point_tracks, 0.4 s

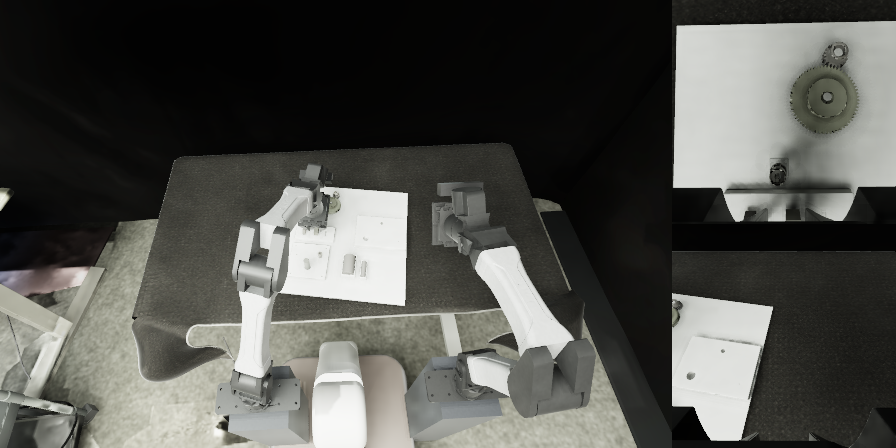R 269 27 950, -2 -21 98, 100 -5 1, 42. L -64 15 1149, 6 18 98, 99 10 -8, 32. Camera 996, -3 -55 -84
0: (460.4, 248.2, 0.832)
1: (431.8, 235.5, 0.949)
2: (456.7, 234.3, 0.950)
10: (309.8, 221.4, 1.031)
11: (323.4, 229.8, 1.147)
12: (306.4, 228.1, 1.151)

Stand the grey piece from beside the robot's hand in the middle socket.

0: (460.4, 248.3, 0.832)
1: (431.6, 235.6, 0.949)
2: (456.9, 234.3, 0.950)
10: (309.6, 219.7, 1.019)
11: (323.9, 227.8, 1.134)
12: (306.8, 226.2, 1.139)
